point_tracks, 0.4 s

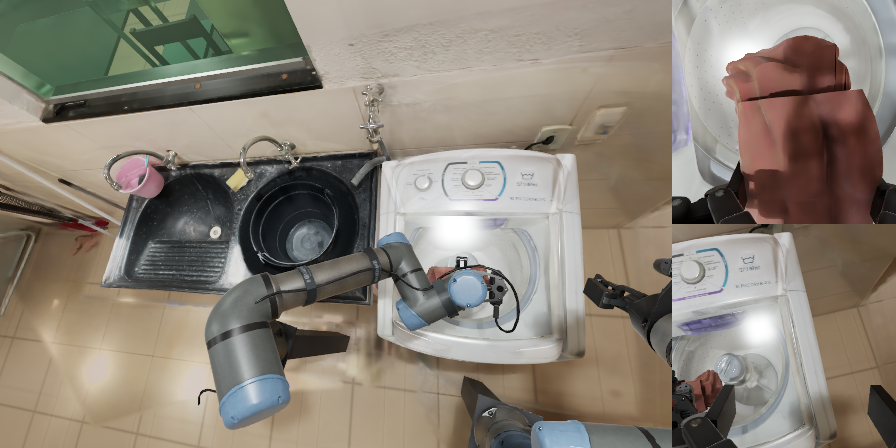R 496 106 563, 37 -20 91, 92 21 -33, 87. L 360 168 972, 29 11 95, -9 99 -9, 72. Camera 1120, -28 -31 -91
0: (665.5, 318.9, 0.454)
1: (591.0, 278.1, 0.580)
2: (667.3, 295.5, 0.545)
10: (461.4, 283.7, 0.858)
11: (457.8, 297.1, 0.968)
12: (459.5, 265.6, 0.976)

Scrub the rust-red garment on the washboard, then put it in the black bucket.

0: (665.6, 319.0, 0.454)
1: (590.8, 278.1, 0.580)
2: (667.5, 295.6, 0.545)
10: (447.2, 265.5, 0.862)
11: (445.4, 273.8, 0.974)
12: (446.4, 256.0, 0.978)
